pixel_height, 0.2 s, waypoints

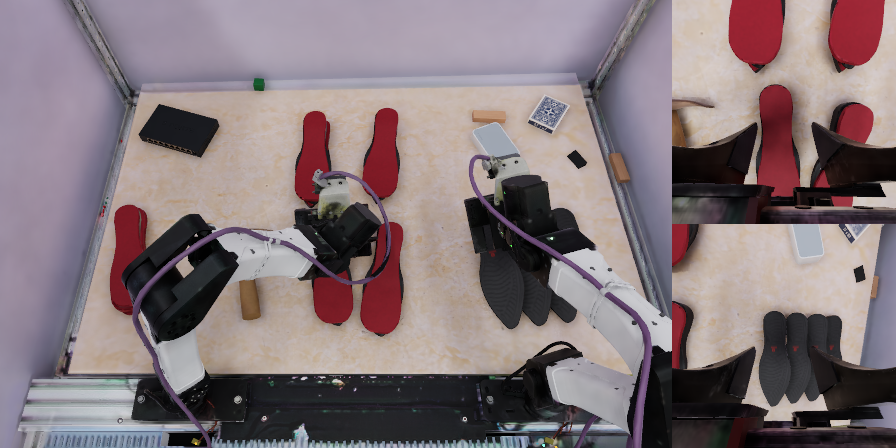R 286 846 459, 5 69 72, 97 -20 12, 88. L -35 918 477, -3 67 74, 100 -2 6, 88. Camera 956, -3 87 49, 100 3 0

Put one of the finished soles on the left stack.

R504226111 L330244026497500501500
